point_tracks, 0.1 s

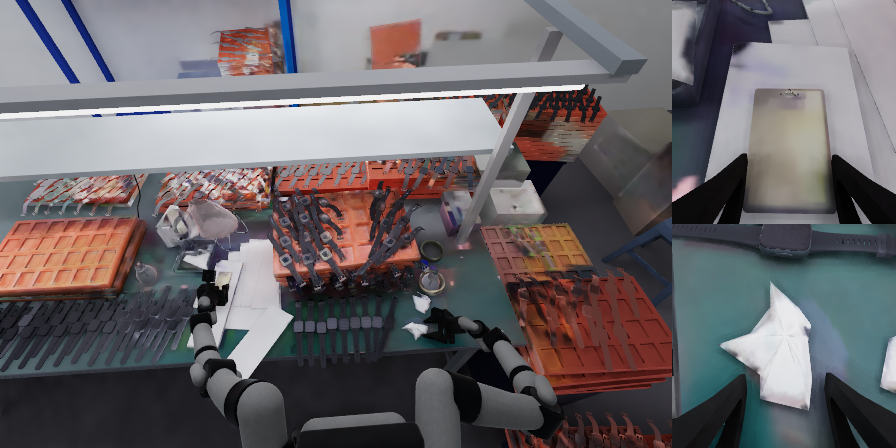R 324 376 1190, -74 30 60, 18 -77 61, 50. L -448 241 1290, 6 -29 95, 100 6 -5, 53. Camera 1179, -1 -63 -78
0: (458.7, 325.1, 1.118)
1: (426.2, 338.5, 1.168)
2: (426.5, 319.7, 1.211)
10: (207.3, 301.9, 1.175)
11: (230.0, 286.6, 1.288)
12: (211.5, 285.3, 1.291)

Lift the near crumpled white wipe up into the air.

0: (458.7, 325.1, 1.118)
1: (426.2, 337.8, 1.170)
2: (426.5, 320.4, 1.209)
10: (207.3, 301.9, 1.175)
11: (229.4, 286.5, 1.288)
12: (212.1, 285.3, 1.291)
